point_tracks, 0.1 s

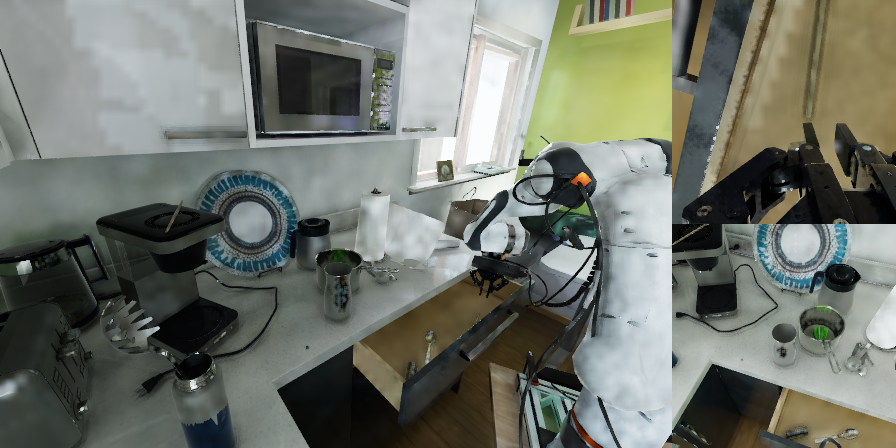R 574 267 1041, -1 93 37, -82 -22 53, 20. Camera 565, 1 -93 -36
0: (491.3, 266.0, 0.997)
1: (490.2, 294.8, 1.031)
2: (478.8, 291.2, 1.052)

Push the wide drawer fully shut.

0: (502.1, 261.8, 0.950)
1: (497.7, 290.9, 0.993)
2: (485.6, 287.5, 1.007)
